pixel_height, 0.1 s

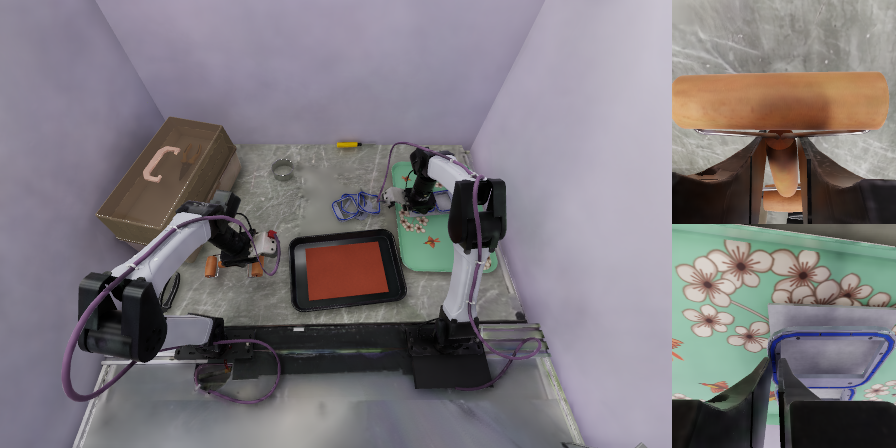R 314 826 539, 1 100 0, -12 1 99, 8. L -240 769 329, 35 94 1, 6 -1 -100, 23. Camera 862, 2 86 50, 100 -2 0

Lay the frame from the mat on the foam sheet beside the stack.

R422210036500499499492 L245260093500500500477
